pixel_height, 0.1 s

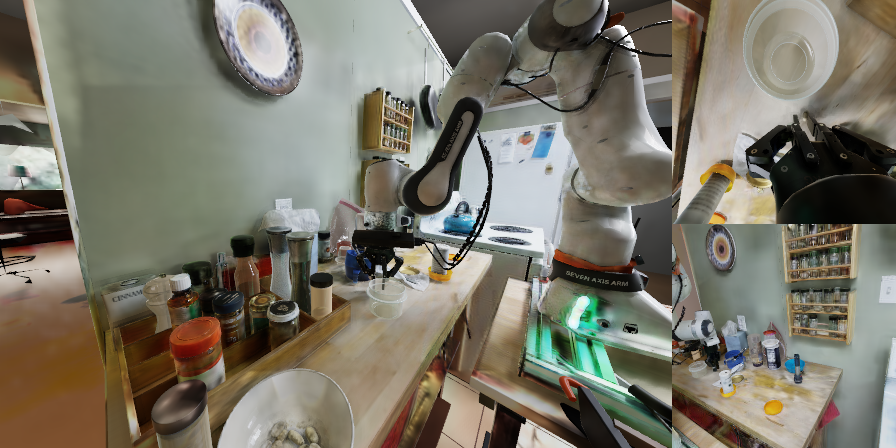R 128 291 575, 3 100 0, -96 3 29, 22. Camera 316, 0 19 98, 100 -1 0

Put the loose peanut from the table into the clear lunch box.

R377286019499497501499
